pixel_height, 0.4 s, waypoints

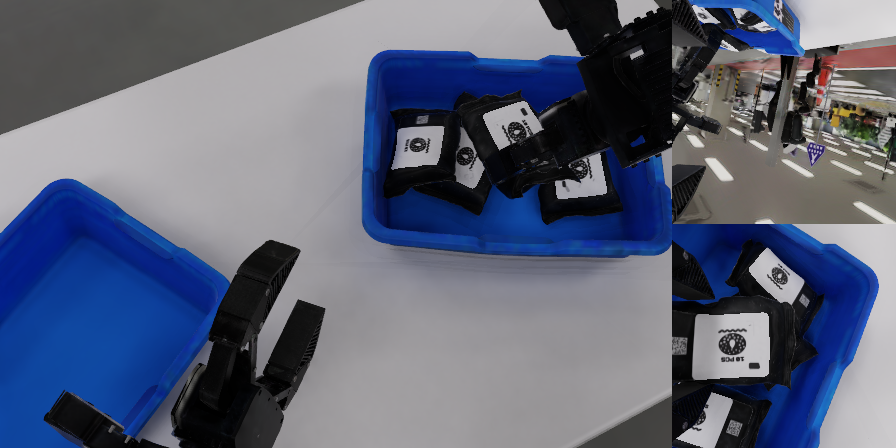R 196 722 414, -23 94 25, 90 11 42, 73. L -24 584 242, 40 2 92, -17 -98 9, 99. Camera 810, 0 90 43, 100 0 0

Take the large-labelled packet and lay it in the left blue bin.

R477178142471499542459 L305264226500500500499
